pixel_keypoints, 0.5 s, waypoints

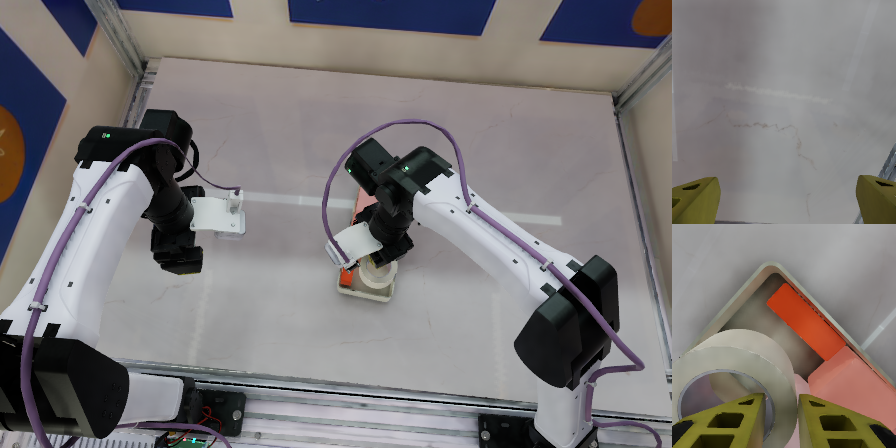R 63 53 747, -19 49 85, -53 -78 33, 15. L -234 28 683, 0 44 90, 11 89 -43, 71. Camera 802, 1 -39 -92

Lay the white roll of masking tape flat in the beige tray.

R553495501536552504530538497 L332474500358566498360487501
